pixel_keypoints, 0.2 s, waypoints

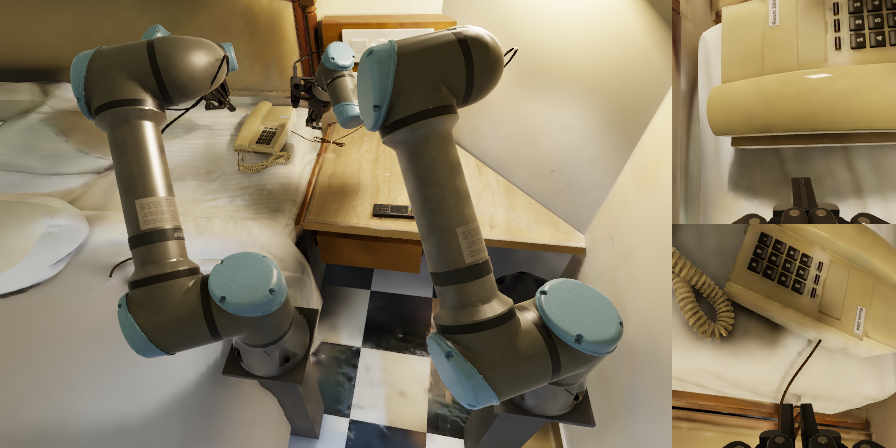R -81 -312 1232, -31 26 92, -5 -96 26, 8. L -346 -383 1330, 49 41 77, -24 91 -33, 0. Camera 851, -8 -67 -74

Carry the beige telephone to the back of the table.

R470310528462346527464339526 L370291500
